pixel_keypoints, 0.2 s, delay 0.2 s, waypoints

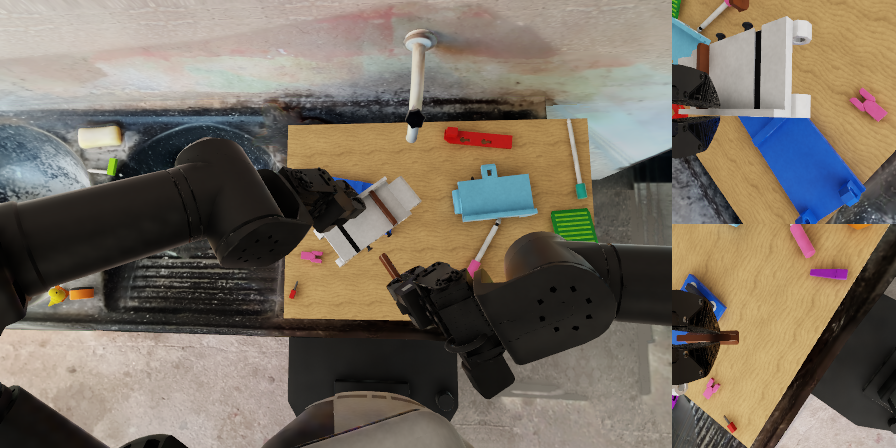R 111 96 695, -13 0 99, -84 52 -11, 7. L 36 -46 729, 41 -8 91, -59 -79 20, 6. Camera 890, -9 -12 -99

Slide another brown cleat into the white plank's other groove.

R570602494552582495542592495 L492465501517456500523469501
